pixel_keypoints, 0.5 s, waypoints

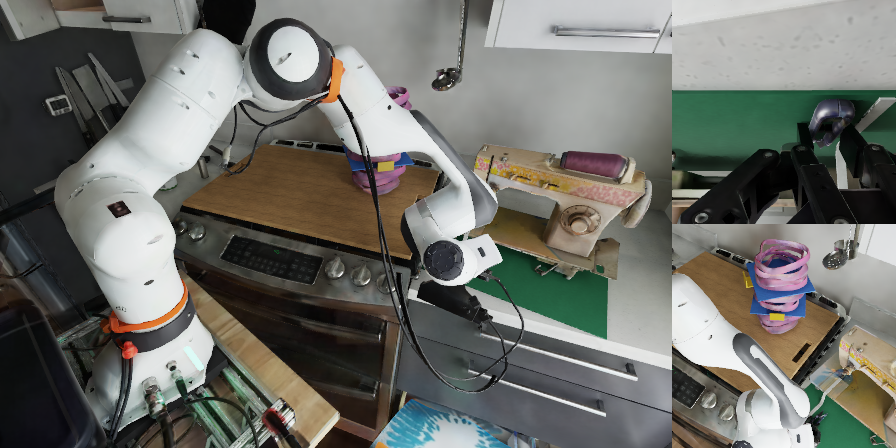R 337 113 900, 44 15 88, -83 -32 47, 28. Camera 646, -2 -81 -59

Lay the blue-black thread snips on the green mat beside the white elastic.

R623551464647566457612547479
